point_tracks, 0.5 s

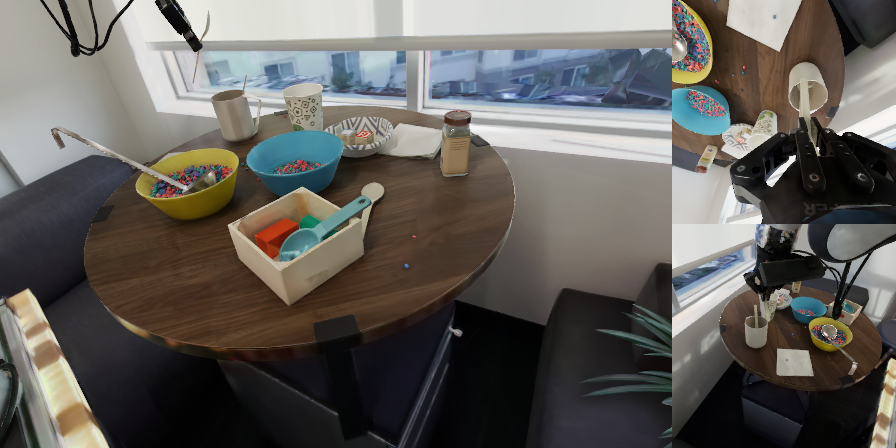R -291 -373 775, 45 68 58, -28 -51 81, 12. Camera 354, -11 -79 -60
0: (152.7, -17.2, 0.706)
1: (195.0, 44.8, 0.762)
2: (195.4, 42.9, 0.788)

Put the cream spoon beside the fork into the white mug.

0: (151.8, -17.0, 0.721)
1: (194.3, 42.8, 0.782)
2: (194.9, 41.6, 0.798)
